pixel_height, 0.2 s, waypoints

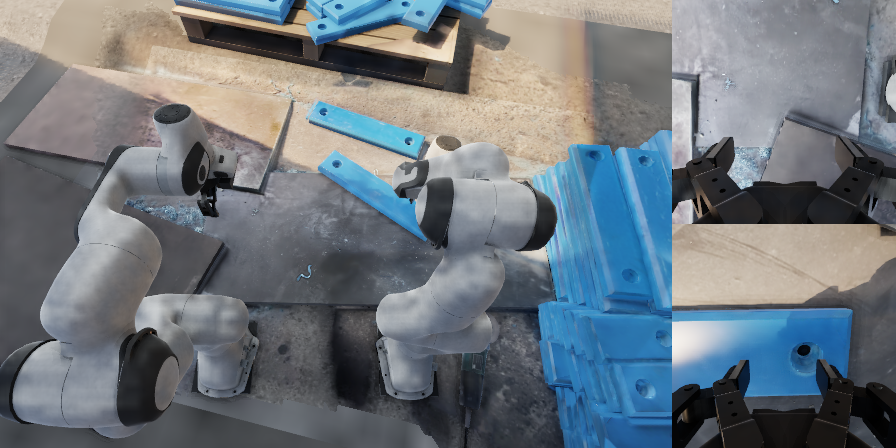R 312 1070 622, 0 100 -1, 78 -1 -63, 58. L -311 849 505, -1 100 0, -4 0 -100, 85. Camera 1160, 1 89 45, 100 -2 0

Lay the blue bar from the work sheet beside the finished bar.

R433217085502498500499
